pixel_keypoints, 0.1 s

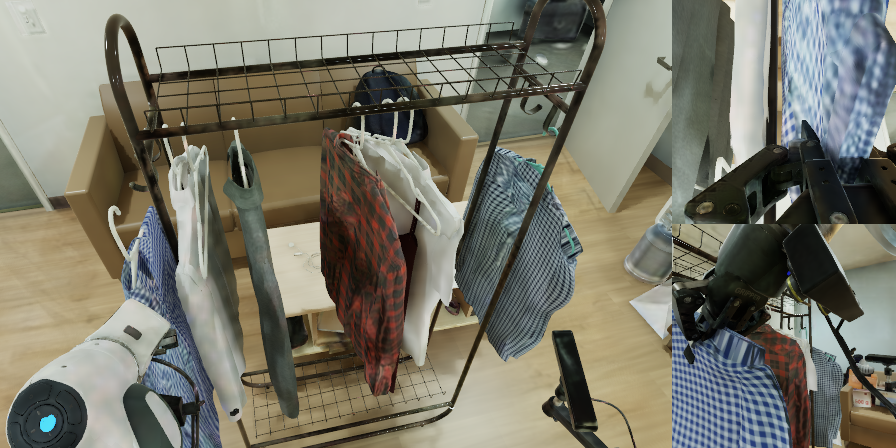R -320 188 721, -18 3 98, -97 17 -18, 16. Camera 1426, 0 -72 -69

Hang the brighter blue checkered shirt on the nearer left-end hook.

R294672553321646542310650547
